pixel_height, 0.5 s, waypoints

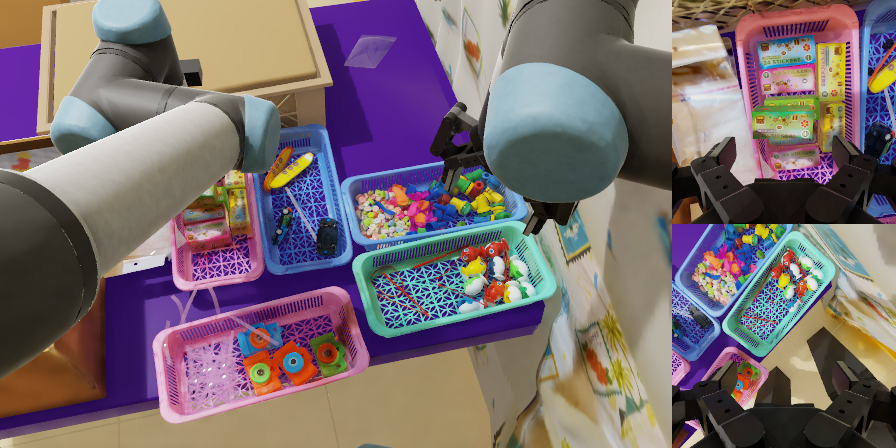R 158 504 347, -2 100 -1, 80 1 -60, 85. L -222 702 531, 0 100 1, 100 0 9, 85. Camera 806, 0 84 54, 100 0 0

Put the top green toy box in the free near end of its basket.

R490204302 L194193055500501500500
